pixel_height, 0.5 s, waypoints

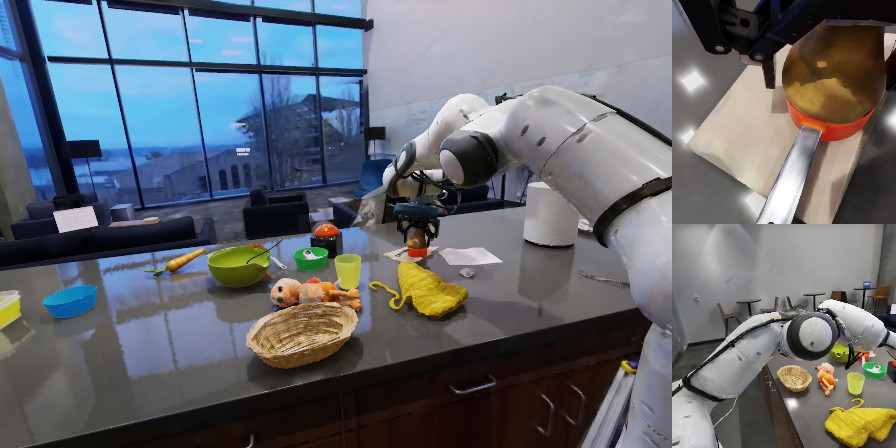R 267 378 1099, 0 98 19, 88 9 -46, 78. Camera 424, -1 26 97, 100 6 0

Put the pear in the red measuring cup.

R417245041502500501510
